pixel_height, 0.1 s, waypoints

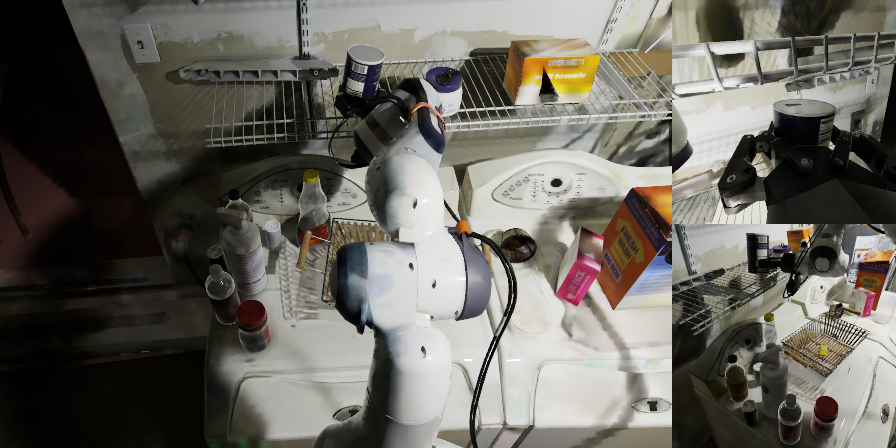R 55 723 1061, -34 2 94, -93 -15 -34, 85. Camera 1102, 0 76 66, 100 -1 0

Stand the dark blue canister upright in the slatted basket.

R362093400485500516460
